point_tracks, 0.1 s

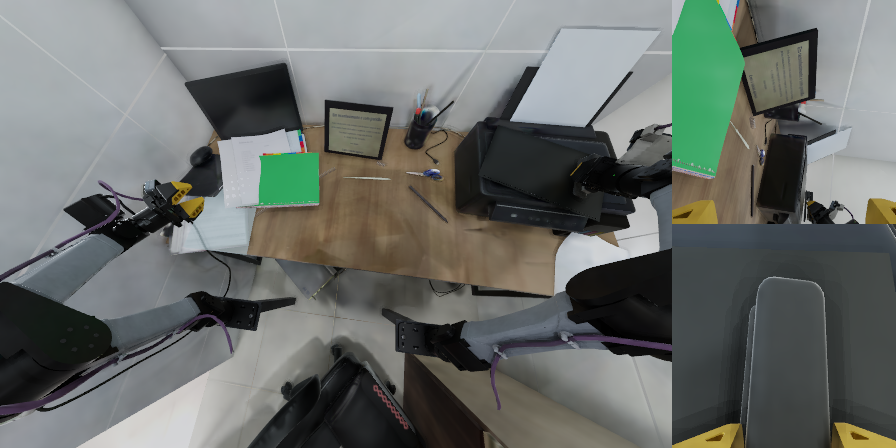R 664 -131 488, 44 -33 84, 86 43 -28, 28. L -396 -83 521, 67 -64 37, 3 -47 -88, 50. Camera 628, -6 -34 -94
0: (632.8, 179.9, 0.387)
1: (580.8, 170.4, 0.494)
2: (603.5, 176.9, 0.481)
10: (148.2, 221.8, 0.477)
11: (184.7, 186.0, 0.491)
12: (200.8, 201.5, 0.552)

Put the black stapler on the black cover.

0: (637.5, 176.6, 0.385)
1: (595.5, 167.3, 0.484)
2: (605.6, 170.0, 0.477)
10: (148.2, 221.8, 0.477)
11: (184.8, 186.1, 0.491)
12: (200.8, 201.5, 0.552)
